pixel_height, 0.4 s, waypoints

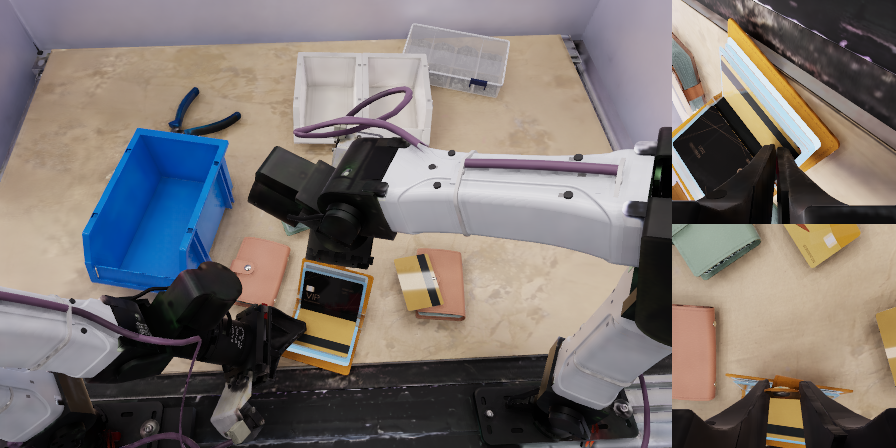R 3 587 324, 2 85 53, 99 7 -15, 20. L -56 676 239, 75 66 3, -66 75 -5, 0. Camera 702, 0 85 53, 100 0 0

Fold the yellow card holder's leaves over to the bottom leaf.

R333261115506501501494 L295330024500498503500
